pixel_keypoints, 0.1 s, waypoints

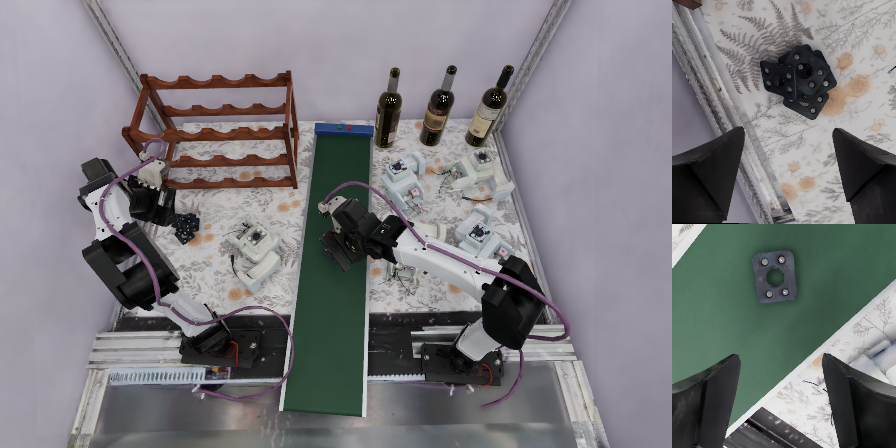R 34 70 945, -34 5 94, 75 -59 30, 69. L -476 -31 1001, 16 -7 98, 94 31 -13, 75. Camera 987, 0 -48 -88

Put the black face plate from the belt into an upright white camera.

R523525526491537520513509519 L294489510344497501314477511
